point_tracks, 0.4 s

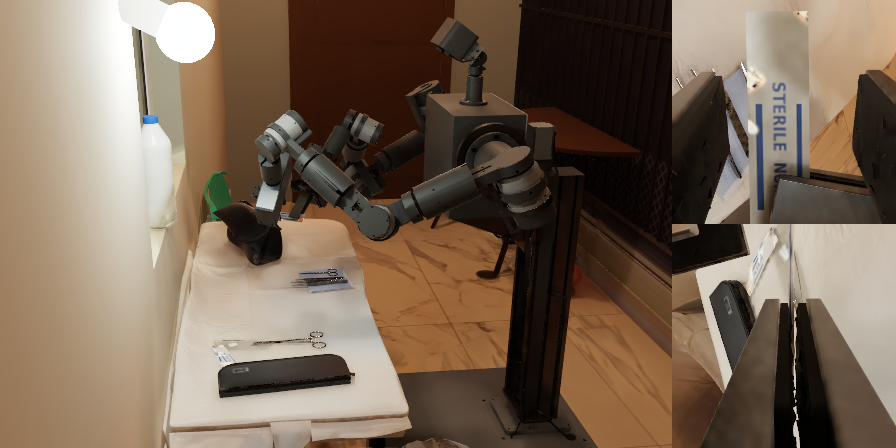R -97 -24 1827, -43 82 -38, 21 50 84, 1. L -141 -36 1809, 0 40 92, 22 -89 39, 35. Camera 833, 0 -94 -34
0: (318.1, 175.2, 1.872)
1: (295.3, 212.0, 1.818)
2: (297.4, 216.3, 1.836)
10: (274.2, 187.0, 1.699)
11: (280.8, 198.9, 1.819)
12: (275.1, 219.1, 1.798)

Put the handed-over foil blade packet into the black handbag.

0: (316.6, 175.1, 1.881)
1: (293.4, 212.0, 1.830)
2: (295.7, 216.1, 1.847)
10: (273.8, 185.2, 1.695)
11: (280.4, 197.3, 1.816)
12: (274.7, 217.3, 1.794)
